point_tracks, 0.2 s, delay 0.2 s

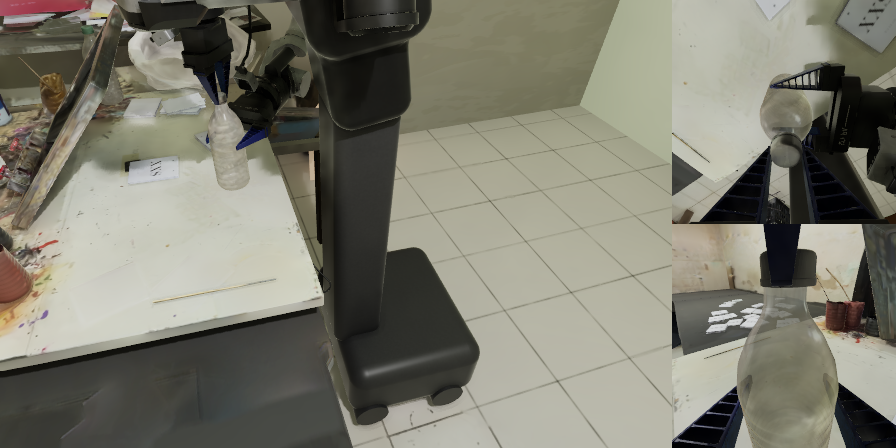R -242 -176 972, -37 64 -67, -93 -25 28, 73. L -236 -258 918, 0 76 65, 34 -61 71, 30. Camera 701, 0 -75 -66
0: (251.4, 115.6, 1.053)
1: (242.5, 146.5, 0.959)
2: (205.2, 138.0, 0.985)
10: (208.6, 36.1, 0.839)
11: (226.0, 91.9, 0.935)
12: (212.9, 102.2, 0.900)

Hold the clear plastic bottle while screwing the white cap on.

0: (251.8, 115.6, 1.053)
1: (234.9, 144.7, 0.964)
2: (213.8, 139.9, 0.979)
10: (208.6, 36.0, 0.840)
11: (229.1, 89.1, 0.945)
12: (209.6, 104.5, 0.893)
